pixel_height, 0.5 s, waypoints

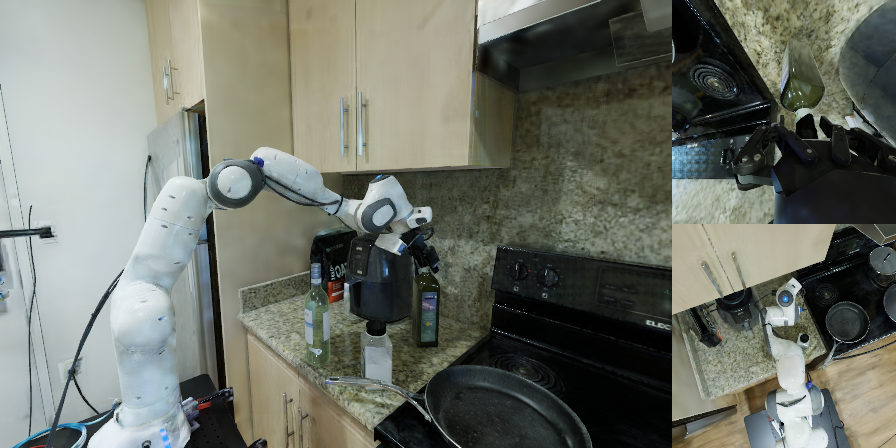R 302 287 938, 49 86 16, -33 1 94, 66. Camera 550, 0 14 99, 100 2 0

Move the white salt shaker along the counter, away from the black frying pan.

R425261288501498500499
